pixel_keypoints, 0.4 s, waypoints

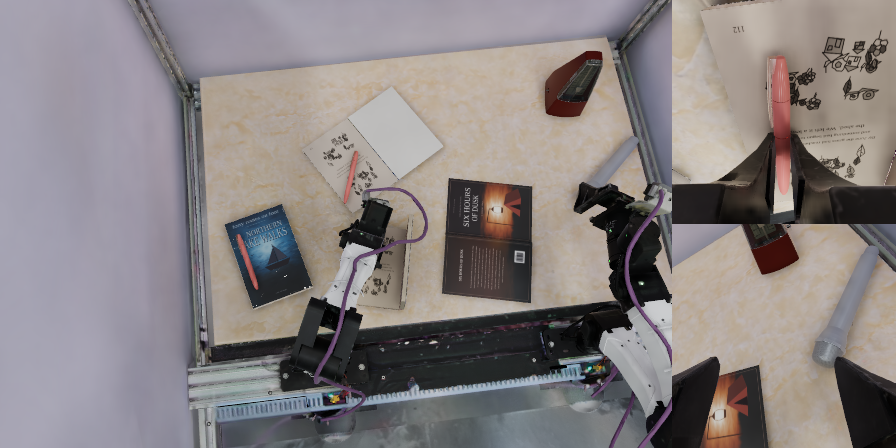R 579 -65 1245, 17 -83 53, 91 34 24, 90. L 64 86 1364, 6 3 100, 98 19 -6, 11. Camera 1370, 0 -27 -96

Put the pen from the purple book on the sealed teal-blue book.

L514549455520549460512546459
